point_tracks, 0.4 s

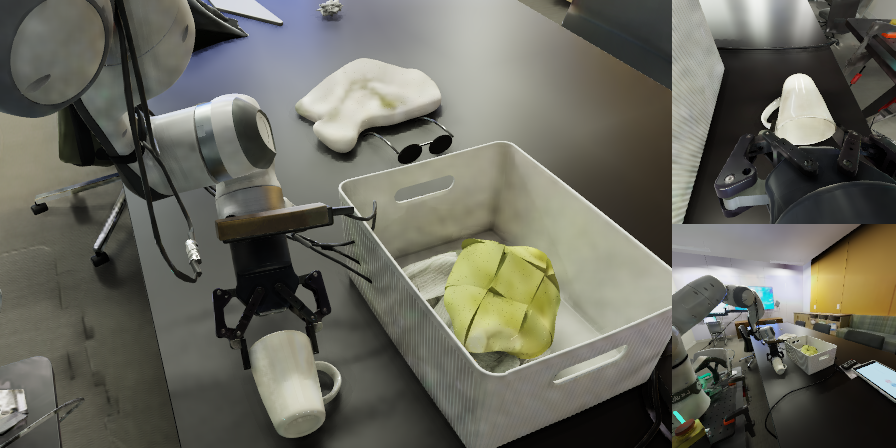R -68 172 848, 21 96 -19, -95 16 -26, 83. Camera 695, 0 -79 -61
0: (263.4, 267.9, 0.871)
1: (321.0, 351.8, 0.862)
2: (241.2, 369.2, 0.835)

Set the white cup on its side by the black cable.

0: (267.6, 267.2, 0.875)
1: (312.0, 353.0, 0.858)
2: (263.4, 364.6, 0.842)
